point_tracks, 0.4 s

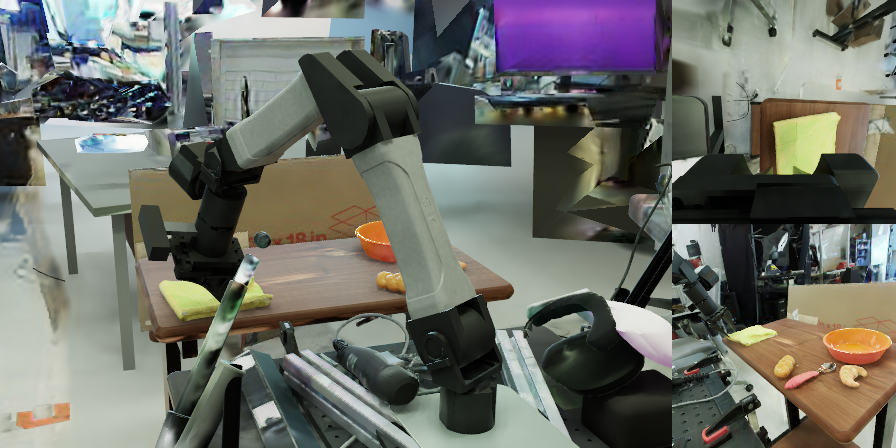R -172 100 1275, -32 77 56, -32 -64 70, 30. Camera 501, 0 -96 -28
0: (243.6, 229.8, 1.209)
1: (227.1, 301.3, 1.258)
2: (219.6, 278.6, 1.293)

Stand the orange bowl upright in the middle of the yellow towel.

0: (276.4, 205.2, 1.203)
1: (262.5, 277.2, 1.257)
2: (256.6, 254.9, 1.293)
